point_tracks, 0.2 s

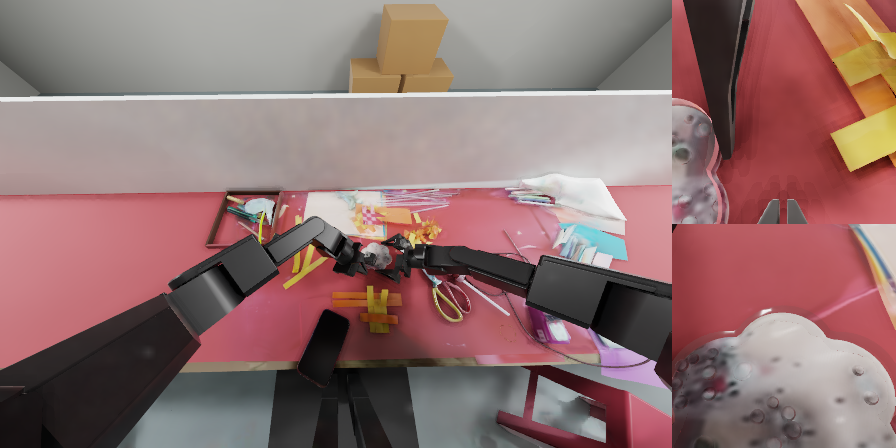R 154 110 632, -80 5 60, 30 -83 47, 99. L 88 151 593, 64 62 46, -44 78 -44, 3. Base. Camera 617, 0 -49 -87
0: (419.8, 259.1, 0.559)
1: (378.3, 273.8, 0.604)
2: (385.0, 241.4, 0.660)
10: (340.0, 250.9, 0.538)
11: (362.4, 275.1, 0.588)
12: (365.2, 268.6, 0.598)
base: (0.000, 0.000, 0.000)

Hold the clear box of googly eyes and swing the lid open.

0: (421.4, 258.6, 0.557)
1: (379.5, 273.3, 0.602)
2: (386.4, 240.6, 0.657)
10: (340.6, 250.0, 0.544)
11: (362.7, 274.1, 0.595)
12: (365.4, 267.7, 0.605)
